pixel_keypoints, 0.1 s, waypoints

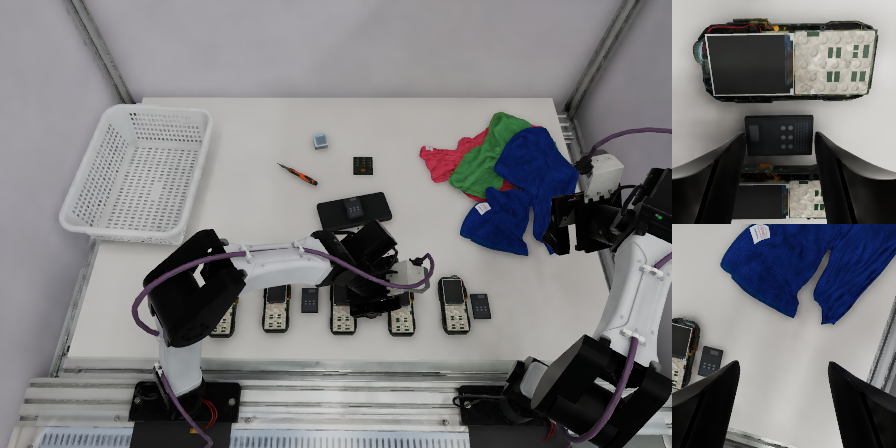R 417 12 886, -18 -21 96, 97 -22 14, 70. L 76 156 995, 52 44 74, 0 86 -51, 53. Camera 964, -1 -50 -86

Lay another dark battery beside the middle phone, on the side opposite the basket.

R776536500704518500752501500 L508584504538647499536586507
